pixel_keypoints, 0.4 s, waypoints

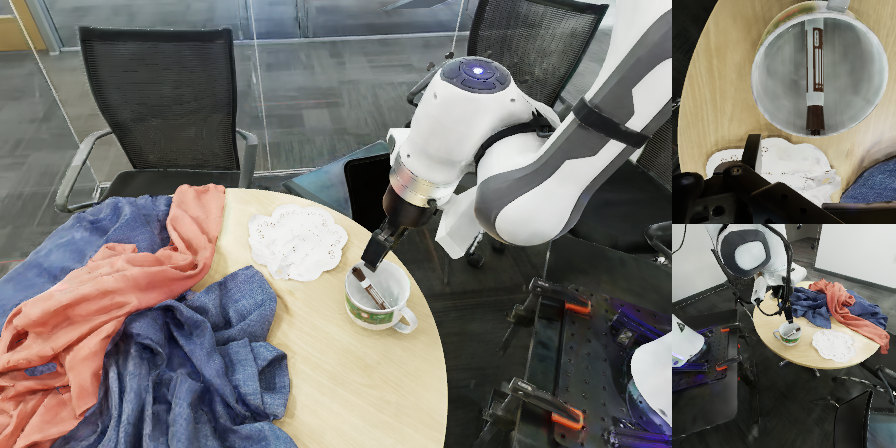R 81 45 720, -19 59 78, -59 57 -57, 88. Camera 723, 1 -71 -71

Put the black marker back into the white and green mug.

R571473501564512501530570501
